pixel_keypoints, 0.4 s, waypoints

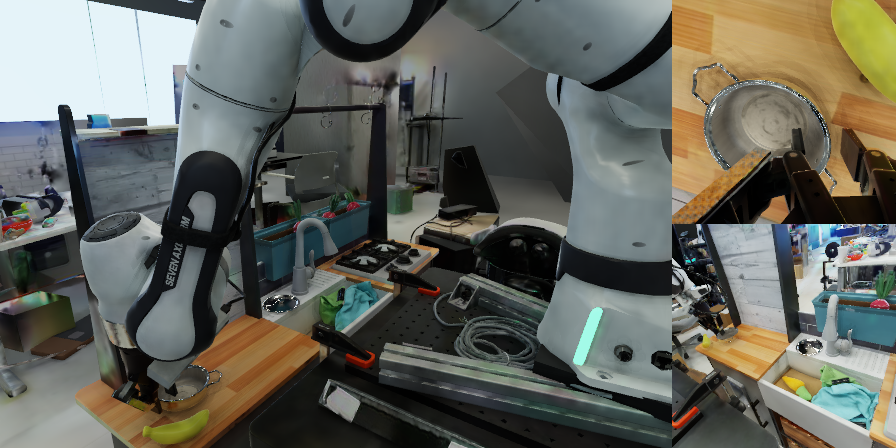R -291 294 676, -4 85 52, -37 47 -80, 30. Camera 509, 0 -96 -29

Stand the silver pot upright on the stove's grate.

R314687503332753484323767518
